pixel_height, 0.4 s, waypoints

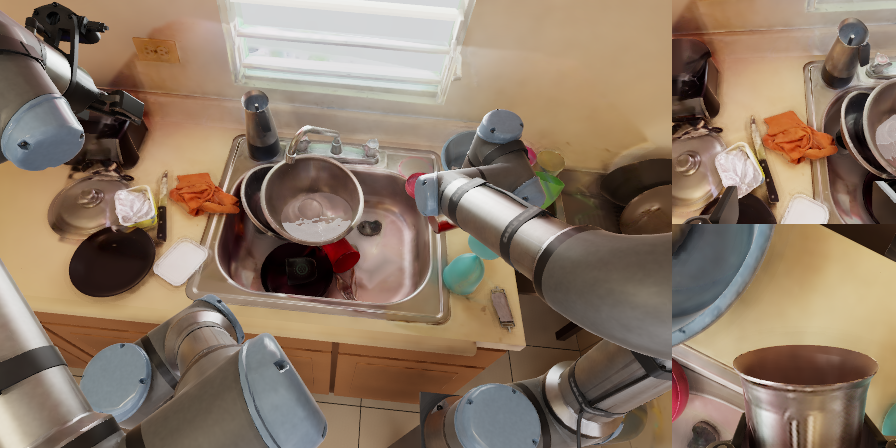R 332 839 590, 4 100 6, 37 4 -93, 70. L -368 502 544, 4 87 49, 99 2 -11, 88. Camera 1070, 2 83 55, 100 -3 0

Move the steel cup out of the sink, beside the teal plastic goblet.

R495228207496514497460
